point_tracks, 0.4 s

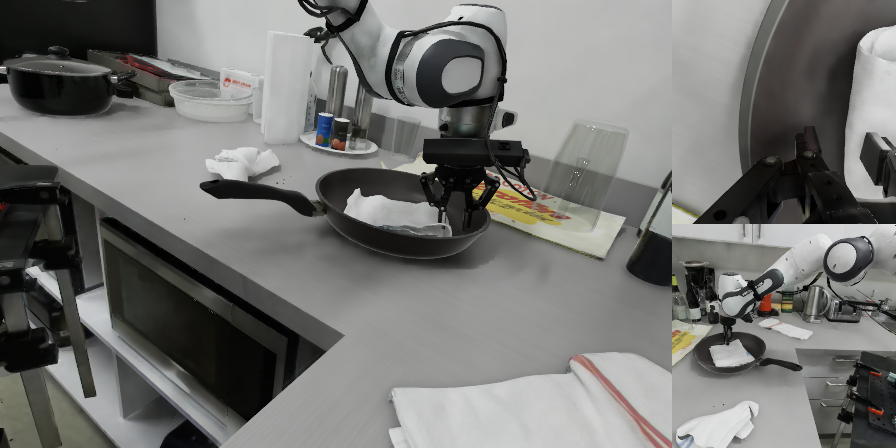R 213 -3 736, 3 88 47, -97 -9 23, 33. Camera 312, 14 -89 -43
0: (461.5, 158.7, 0.680)
1: (469.3, 223.7, 0.730)
2: (439.1, 221.2, 0.742)

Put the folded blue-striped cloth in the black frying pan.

0: (461.8, 156.9, 0.678)
1: (467.7, 221.4, 0.732)
2: (438.2, 218.6, 0.743)
